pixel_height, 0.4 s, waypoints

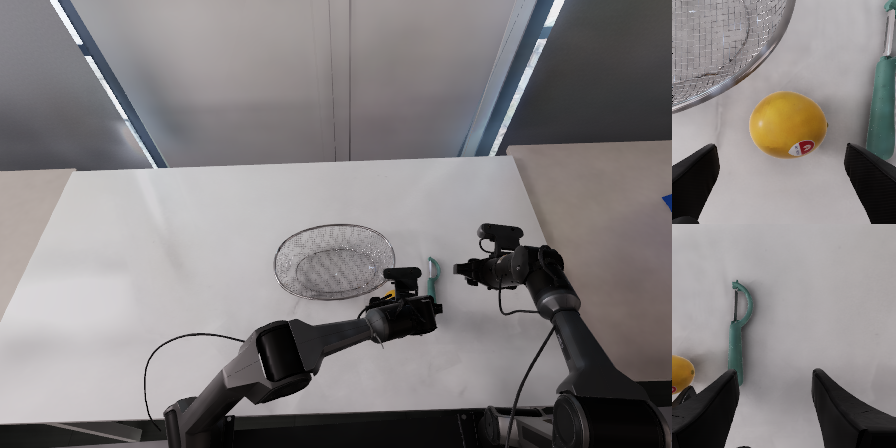R 299 766 381, -6 93 37, 99 9 -8, 53. L 123 859 349, -5 90 44, 100 4 3, 93. Camera 923, -2 83 56, 100 2 0

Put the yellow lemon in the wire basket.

R482276157499500501499 L396303030501502498499
